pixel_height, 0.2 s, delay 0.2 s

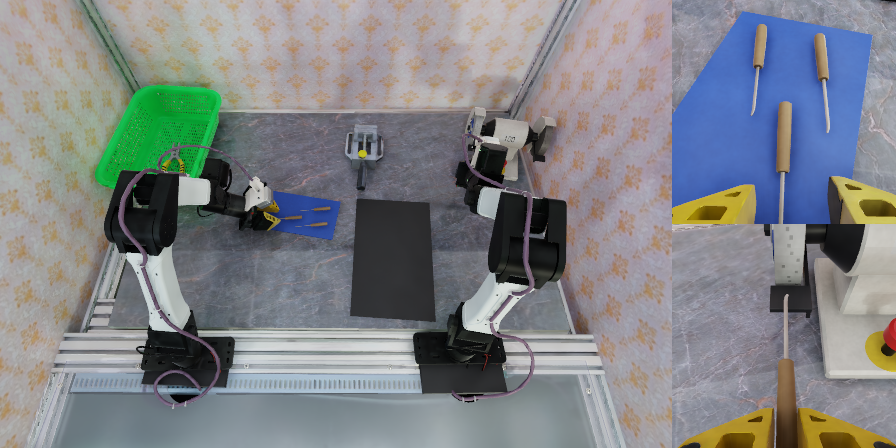R 356 827 638, 17 57 80, 98 -1 -20, 8. L -167 892 533, 84 54 8, 10 -1 -100, 30. Camera 928, -1 87 49, 100 1 0

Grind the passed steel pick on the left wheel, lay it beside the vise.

R474164101503499500492 L275215036500500500501
